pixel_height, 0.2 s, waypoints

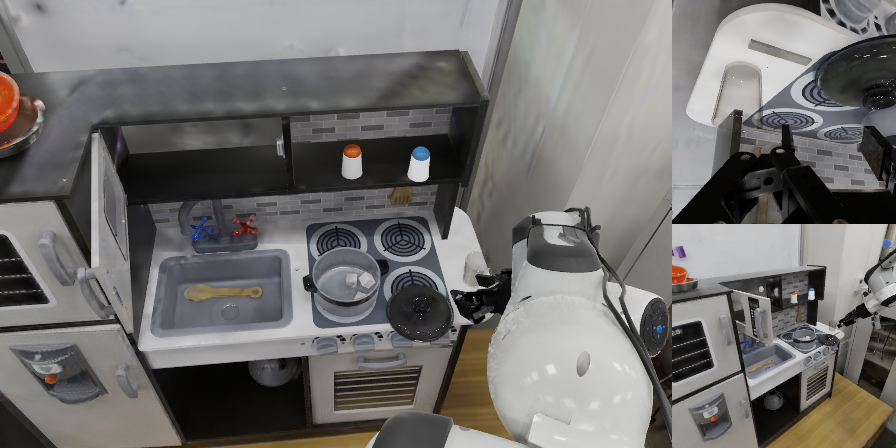R 230 773 557, -41 66 63, -83 2 -56, 54. Camera 858, 0 74 67, 100 0 0

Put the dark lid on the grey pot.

R448290094485496492499
